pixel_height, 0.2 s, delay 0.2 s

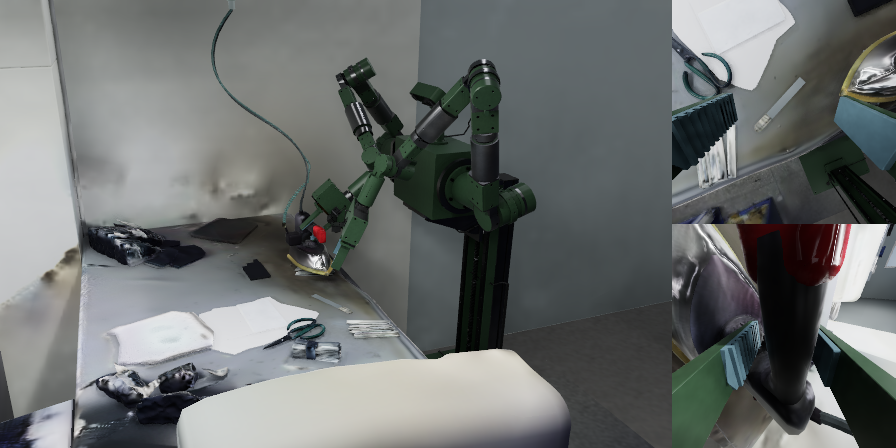R -79 659 1743, -75 65 -15, -62 -76 -21, 44. L 5 657 1538, -40 91 3, 6 -1 100, 86. Camera 793, 0 34 94, 100 0 0

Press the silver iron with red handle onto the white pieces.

R310236117500500500456
